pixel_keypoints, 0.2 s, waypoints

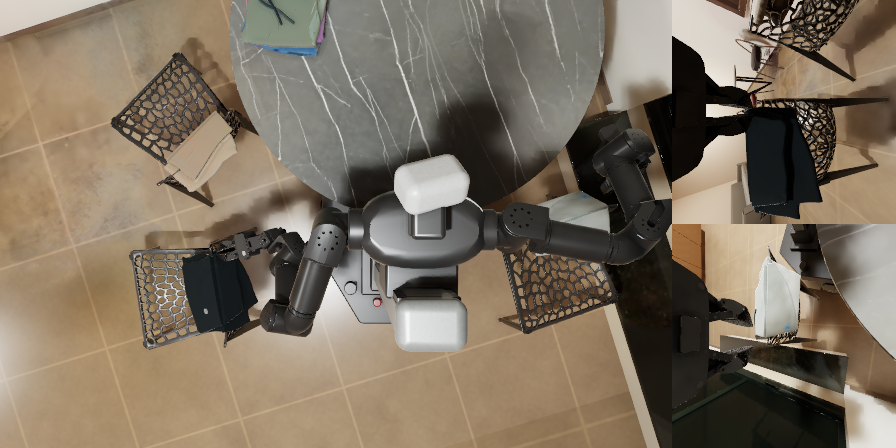R 879 -109 1866, 23 33 92, 91 -40 -9, 37. L -391 97 1994, -76 22 61, 26 97 -2, 8. Camera 2004, -2 2 -100

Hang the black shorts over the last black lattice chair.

R784426500767455500787442500 L408534500387554500383533500
